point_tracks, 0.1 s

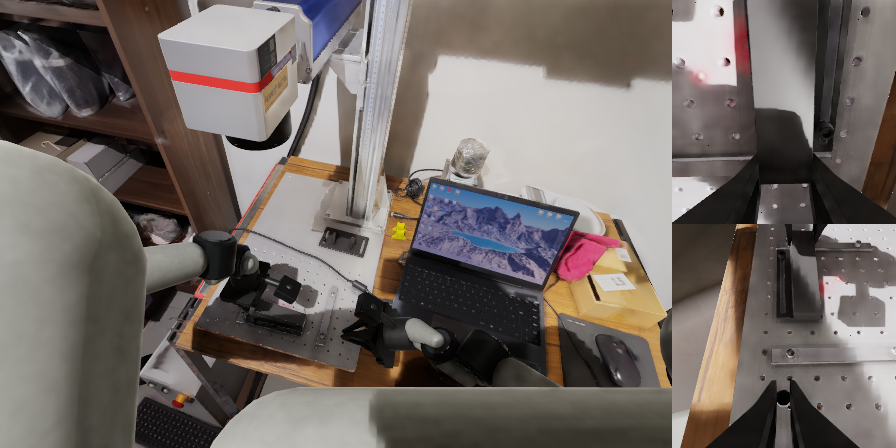R 23 218 652, -84 19 51, 24 -71 66, 8. L -182 173 718, -5 71 70, -25 67 -70, 29. Base. Camera 692, 2 -69 -73
0: (405.3, 333.7, 0.591)
1: (346.0, 341.7, 0.643)
2: (349.2, 328.2, 0.662)
10: (243.7, 269.9, 0.633)
11: (247.1, 313.6, 0.701)
12: (256.6, 294.6, 0.735)
base: (0.000, 0.000, 0.000)

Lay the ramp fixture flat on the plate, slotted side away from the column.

0: (405.3, 333.7, 0.591)
1: (346.5, 339.6, 0.646)
2: (348.7, 330.1, 0.659)
10: (243.7, 268.4, 0.633)
11: (248.1, 309.8, 0.705)
12: (255.6, 295.0, 0.731)
